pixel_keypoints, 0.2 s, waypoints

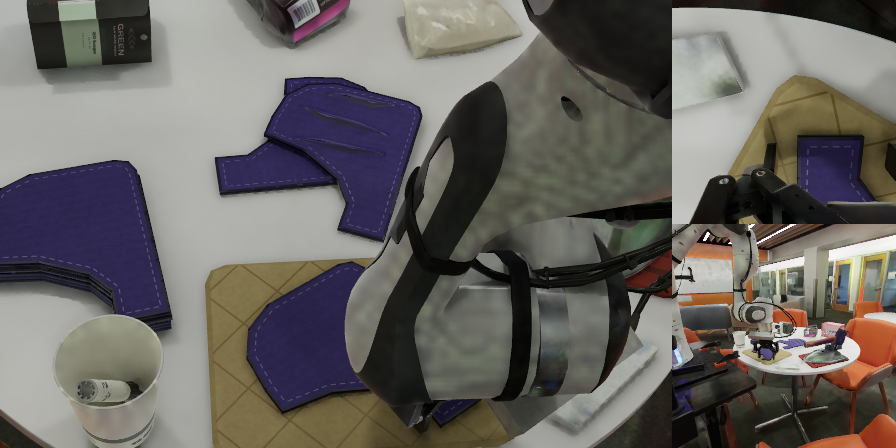R 107 161 967, -7 61 79, -80 44 -42, 83. Camera 871, 8 -61 -79

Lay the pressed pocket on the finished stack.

R639657501640735493589786511
